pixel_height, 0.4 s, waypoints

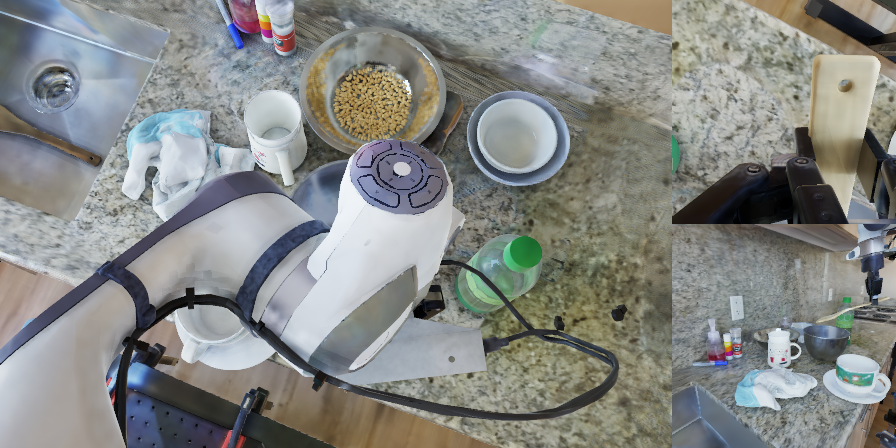R 50 723 85, 2 98 -19, -99 0 -10, 27. Camera 1145, 0 96 28, 100 0 0

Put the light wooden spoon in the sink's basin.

R371325427507500501473
